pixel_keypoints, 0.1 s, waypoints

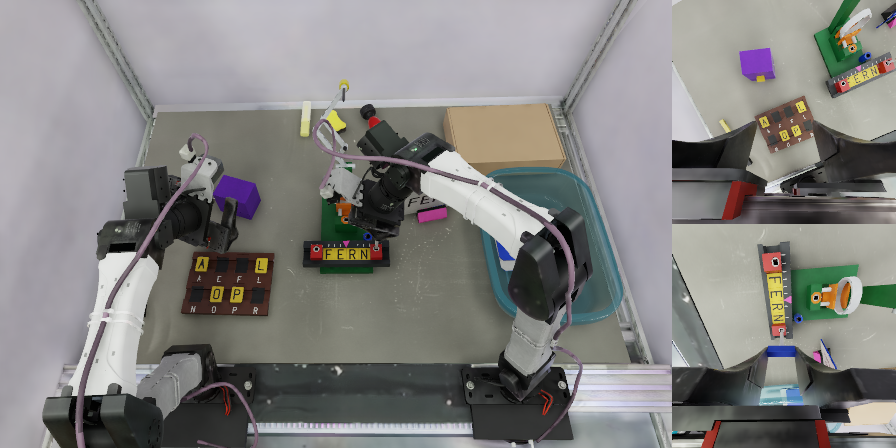R 83 5 917, -38 44 82, 9 -86 50, 44. L -237 0 881, 32 -22 92, 91 34 -23, 91. Camera 959, -4 -49 -87

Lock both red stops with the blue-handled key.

R571463506540523508541490502 L337523500404515498353485500
